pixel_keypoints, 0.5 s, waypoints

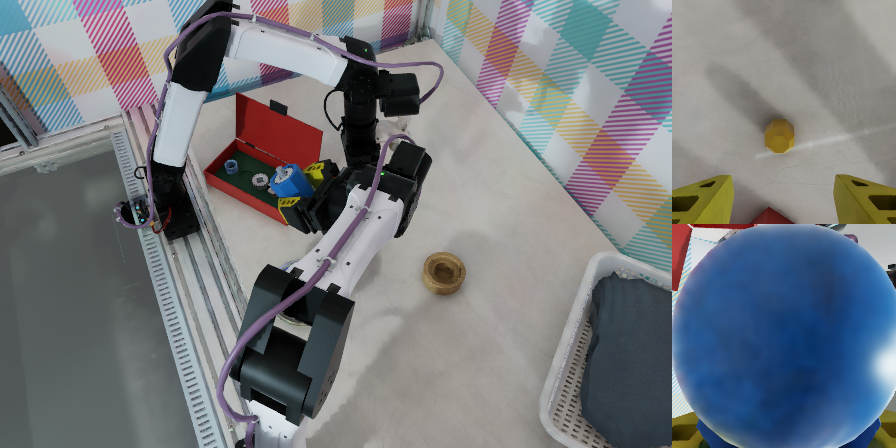R -64 -53 798, -80 -23 55, -51 74 -43, 50. L 50 -117 1021, 5 55 84, 17 82 -55, 47. Camera 865, 0 -56 -83

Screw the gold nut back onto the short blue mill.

R522474500469431497449470503 L523360518525443515517401517
